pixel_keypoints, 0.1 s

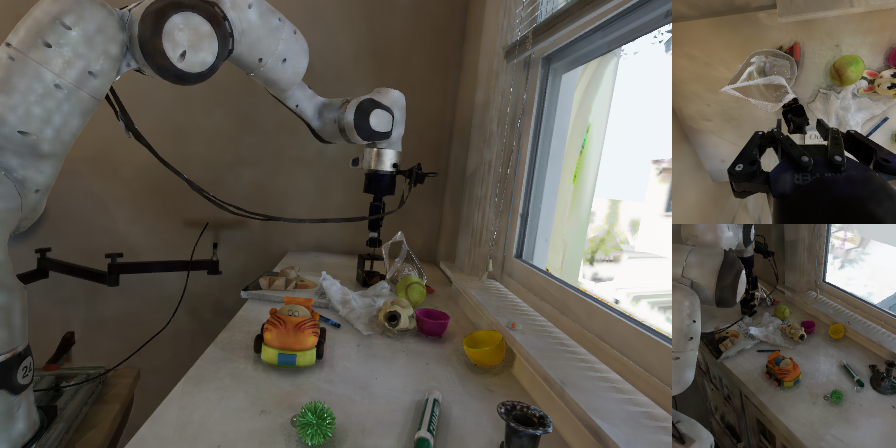R 90 44 903, -8 99 13, -17 12 -98, 65. Camera 266, 8 -99 -14

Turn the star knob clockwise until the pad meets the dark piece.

R543452502539523497536531509
